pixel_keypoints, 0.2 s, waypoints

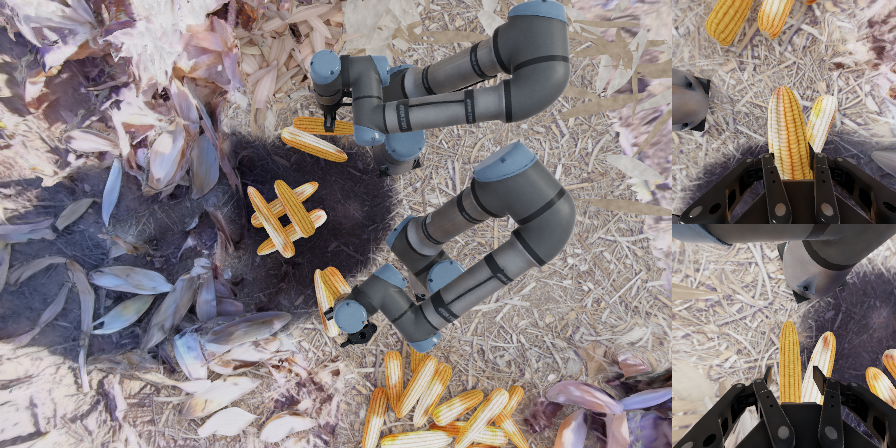R -12 -329 1385, 5 17 98, -8 98 -17, 67. L 31 232 1347, -1 5 100, -88 48 -3, 47. Camera 1469, 1 -5 -100

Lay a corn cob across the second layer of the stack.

R494315500497324499495358500 L495585472493586475498575475
